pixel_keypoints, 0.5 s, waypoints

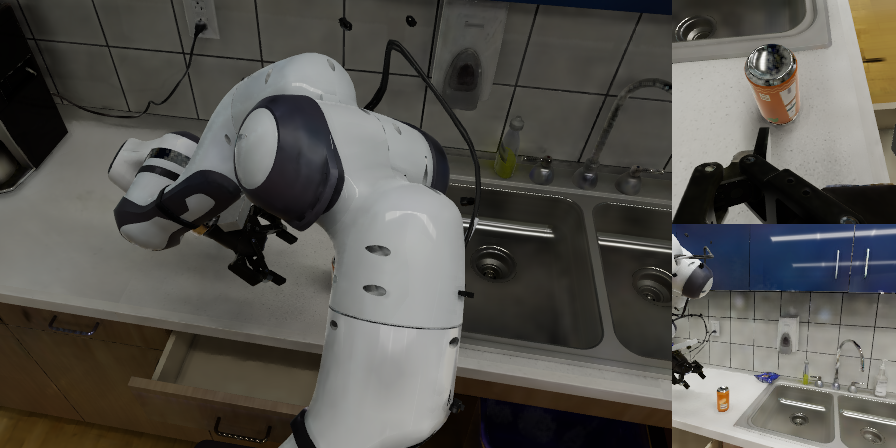R -86 69 1010, 75 50 43, -18 78 -60, 86. Camera 1115, 0 -67 -74

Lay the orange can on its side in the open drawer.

R429474540483497537472559533
